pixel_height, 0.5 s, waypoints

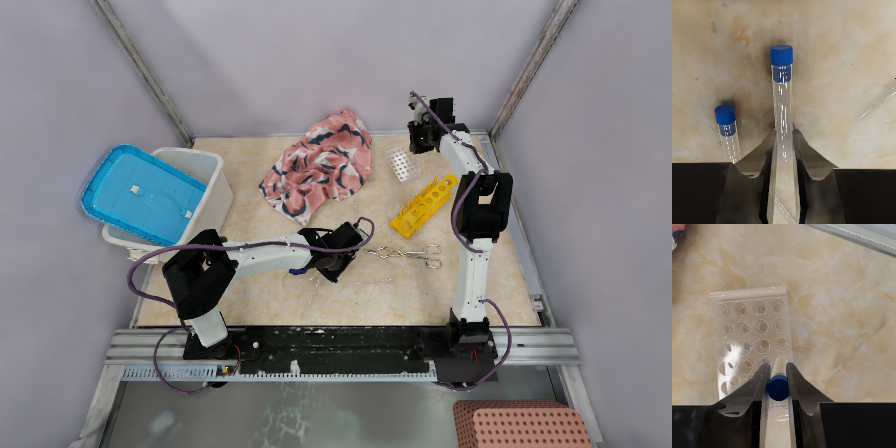R 234 762 711, -23 69 69, 95 -1 33, 11. L -32 843 303, 24 94 24, 71 0 -70, 11. Camera 859, -3 87 48, 100 3 0

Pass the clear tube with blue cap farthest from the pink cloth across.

R413151076497501500515 L334257074511503479489
